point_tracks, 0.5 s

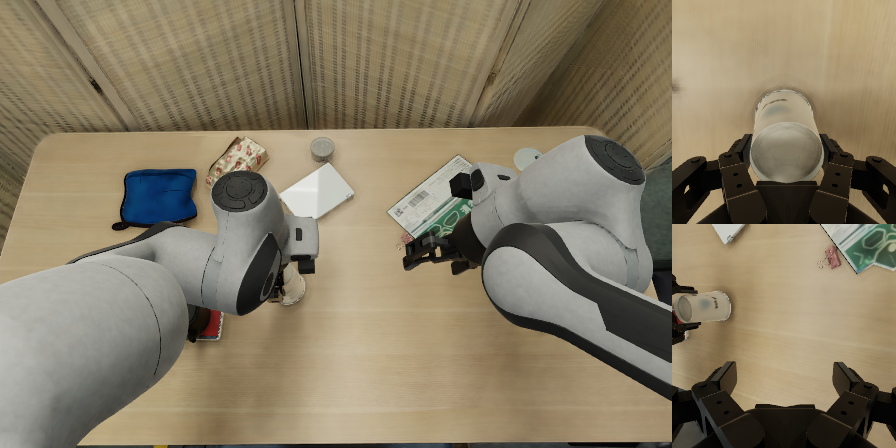R 156 68 709, -38 41 83, 92 12 36, 85. L -109 100 836, 3 43 90, 5 90 -44, 57. Camera 880, -1 -42 -91
0: (480.2, 237.7, 0.609)
1: (404.0, 263.3, 0.690)
2: (458.7, 268.8, 0.728)
10: (268.4, 252.8, 0.728)
11: (279.0, 295.9, 0.819)
12: (279.2, 257.6, 0.853)

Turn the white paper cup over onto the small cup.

0: (480.2, 237.7, 0.609)
1: (404.0, 263.3, 0.690)
2: (458.8, 268.7, 0.728)
10: (271.1, 250.8, 0.730)
11: (281.3, 293.8, 0.822)
12: (281.3, 255.7, 0.855)
